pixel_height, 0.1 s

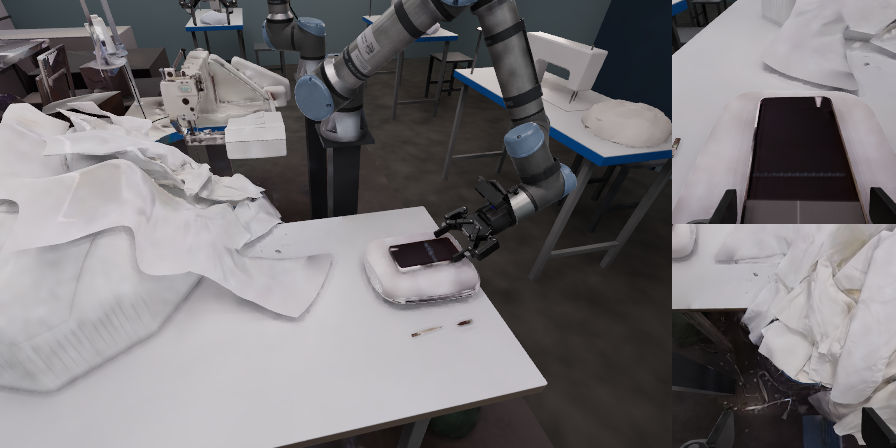R -341 173 1103, 9 91 -41, -98 0 -20, 87. L 261 574 634, -84 49 -22, -25 0 97, 88. Camera 616, 0 62 78, 100 0 0

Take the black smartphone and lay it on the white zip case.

R212025444500500500501 L445244051500500500500
